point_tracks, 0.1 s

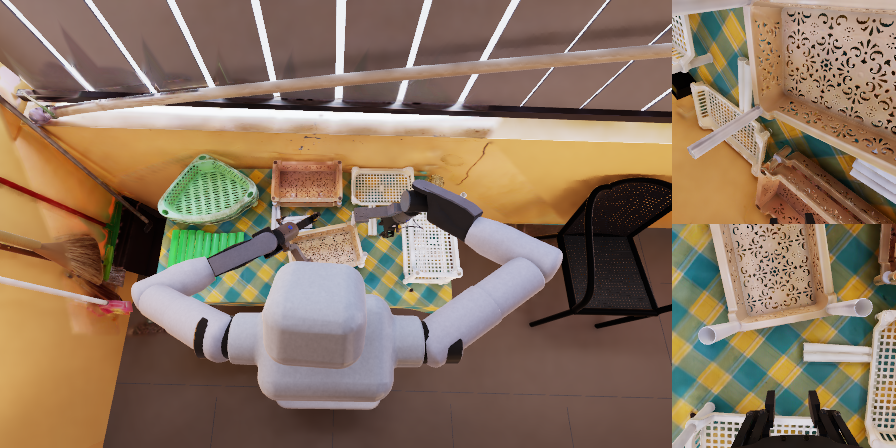R 159 16 1175, -22 31 93, -2 -95 31, 31. L -76 -25 1220, 47 -32 82, -75 35 56, 26. Camera 1309, 1 -31 -95
0: (395.8, 217.4, 1.064)
1: (382.8, 236.0, 1.167)
2: (381.9, 221.7, 1.183)
10: (295.4, 228.2, 1.121)
11: (310.0, 219.3, 1.232)
12: (319.2, 214.7, 1.207)

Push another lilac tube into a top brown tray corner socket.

0: (395.8, 217.4, 1.064)
1: (382.8, 236.1, 1.167)
2: (381.8, 221.7, 1.183)
10: (288.2, 233.0, 1.128)
11: (302.8, 223.4, 1.240)
12: (308.7, 214.7, 1.214)
